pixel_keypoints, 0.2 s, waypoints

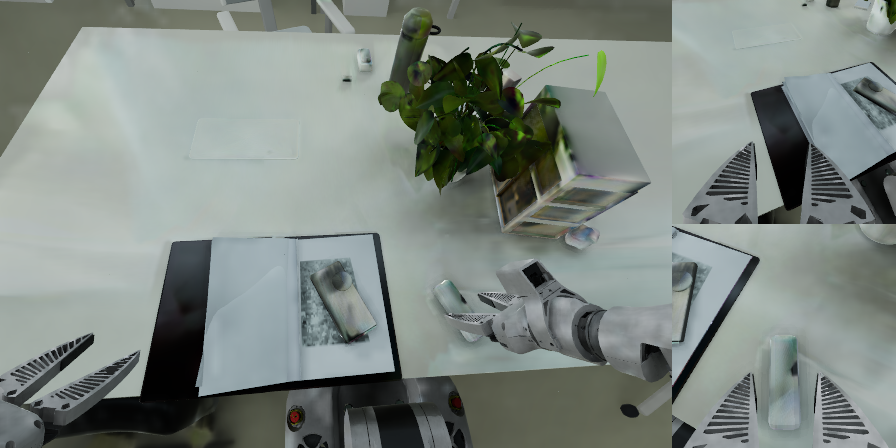R 269 172 581, -21 16 96, 88 -40 26, 80. L -340 190 422, 14 -16 98, 95 29 -9, 69. Camera 627, 6 -46 -88

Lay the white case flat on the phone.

R667638543606640537639609532 L170791500300707500246676501
